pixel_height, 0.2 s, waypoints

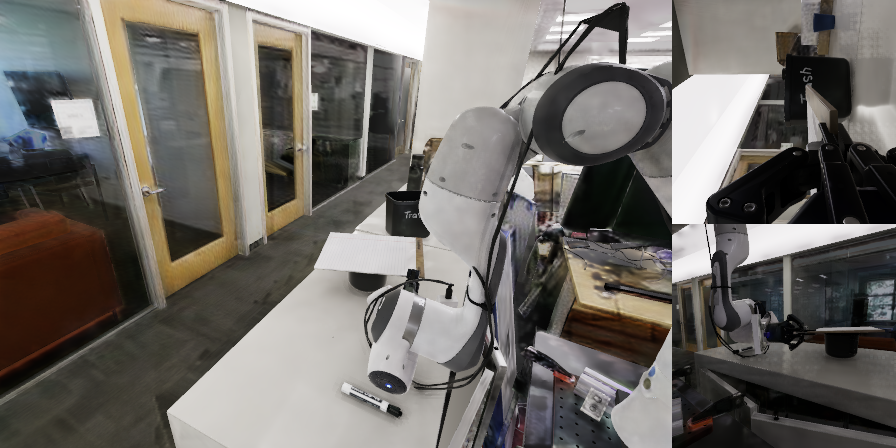R 220 459 733, 35 -6 94, 0 100 6, 6. Camera 565, 1 40 92, 100 -3 0

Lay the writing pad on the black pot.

R413278095497498503494
